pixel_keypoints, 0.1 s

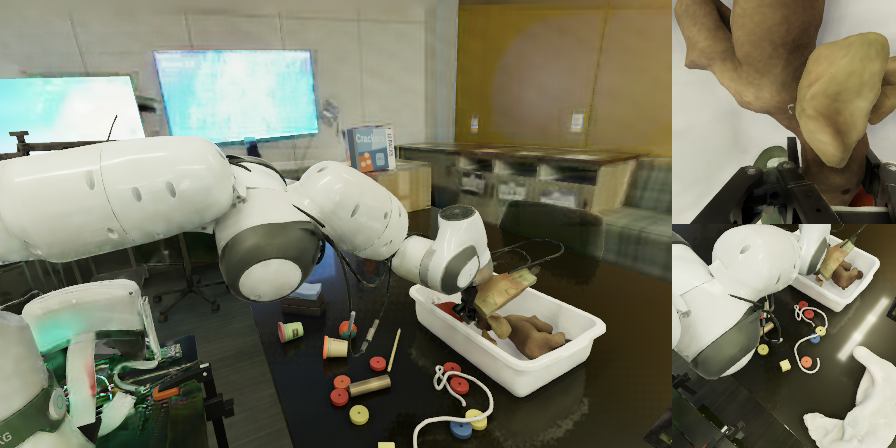R 373 238 834, 39 76 52, -84 53 -13, 45. Camera 555, -7 -95 -30

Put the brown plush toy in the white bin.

R638594497661626499633656496
